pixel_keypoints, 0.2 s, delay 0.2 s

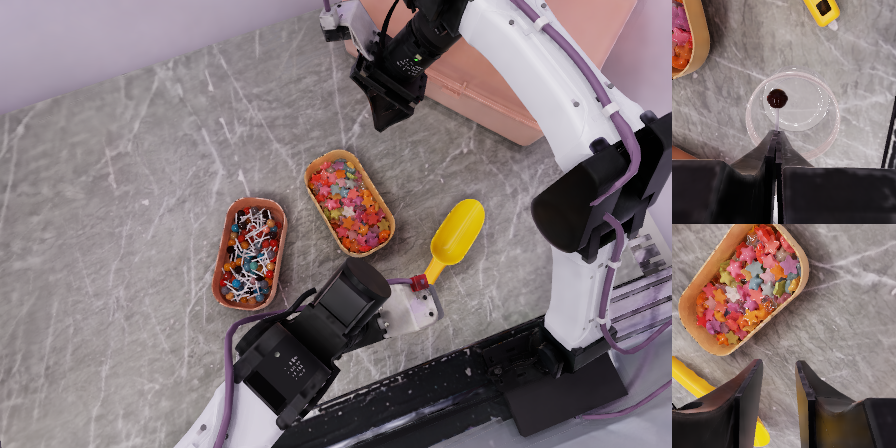R 65 -161 643, -52 34 78, 22 -83 52, 25. L 25 127 624, 45 -5 89, 36 92 -13, 2. Camera 752, -1 -24 -97

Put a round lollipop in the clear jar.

R600263500541353502546325498 L479663521519641520514624519
